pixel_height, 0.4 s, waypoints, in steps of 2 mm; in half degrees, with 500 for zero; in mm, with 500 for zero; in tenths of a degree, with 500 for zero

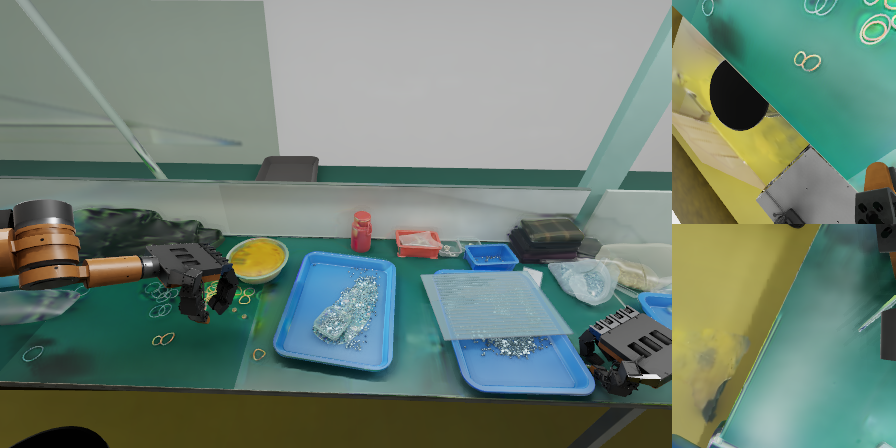R 643 750 434, 0 100 0, -28 0 -96, 0, tips -99 -87 134, -85 -94 129, -44 -76 99, -38 -91 41, -19 -109 33. L -296 618 487, -4 92 -40, 8 40 91, 48, tips -96 74 149, -102 123 152, -77 141 150, -38 91 41, -19 109 34. Base. Camera 1553, 0 59 81, 100 0 0

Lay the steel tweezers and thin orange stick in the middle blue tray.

R604367406500500500500t500500500i500500500r500500501l500500501 L210312468500500500499t500499500i500500500m500499500r500500501l500500501 B500500500
